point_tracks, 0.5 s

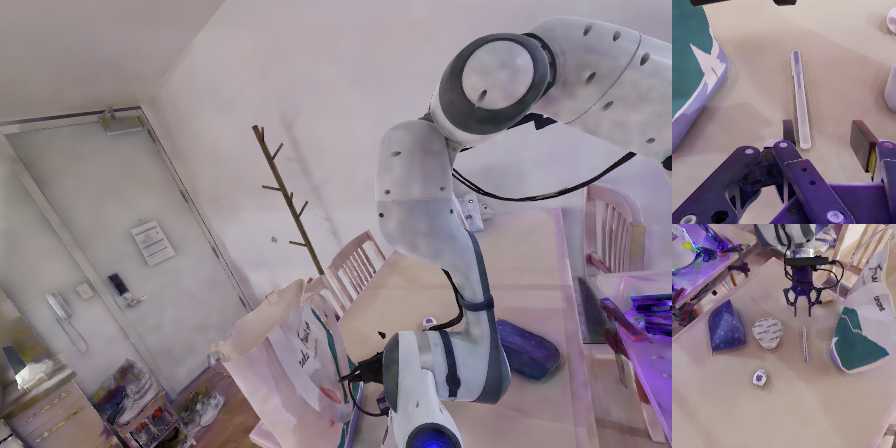R 163 382 674, 12 29 95, 93 -36 -1, 46. Camera 613, -39 -89 -23
0: (411.3, 399.6, 0.560)
1: (391.8, 389.4, 0.674)
2: (417.7, 379.6, 0.674)

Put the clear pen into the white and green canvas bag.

0: (408.0, 403.3, 0.566)
1: (388.6, 391.2, 0.681)
2: (413.8, 380.2, 0.681)
